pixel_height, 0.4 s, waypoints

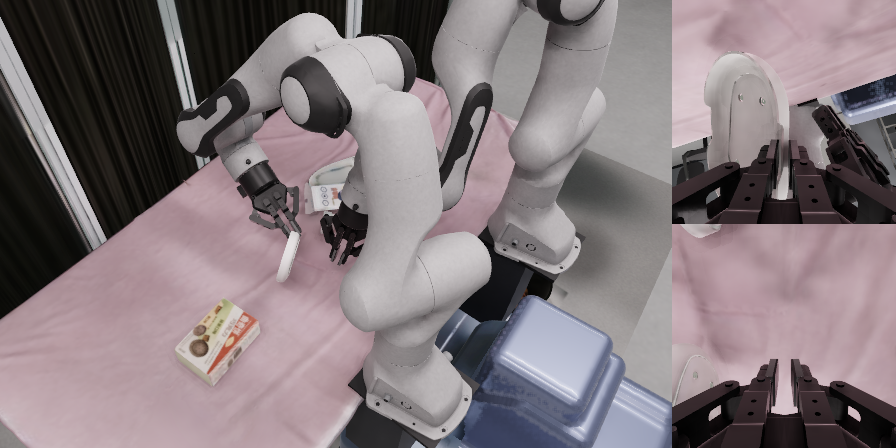R 16 989 745, -28 95 -17, 89 18 -42, 12. L -86 950 780, 56 49 -66, 82 -23 52, 8. Camera 1086, 1 76 64, 100 -1 0

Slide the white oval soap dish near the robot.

R337236119511447504506 L290232132477461543492
